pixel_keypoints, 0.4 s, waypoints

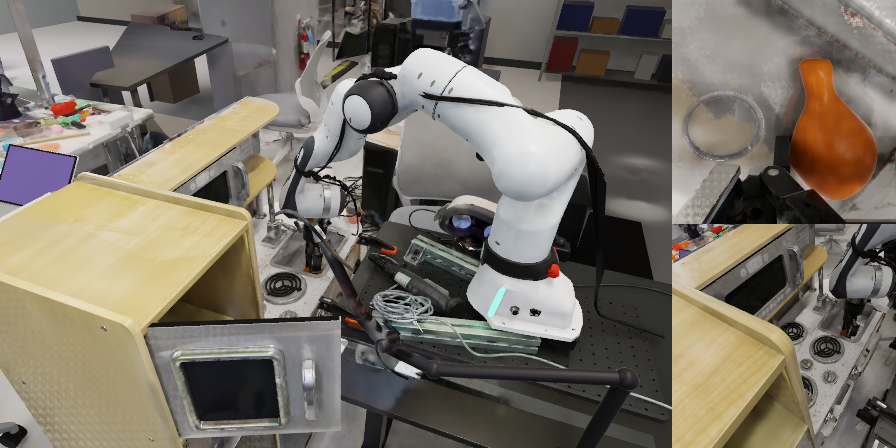R -78 153 1383, -9 93 35, 22 36 -91, 62. Camera 857, 0 -83 -56

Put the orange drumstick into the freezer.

R477522504473564502477581510
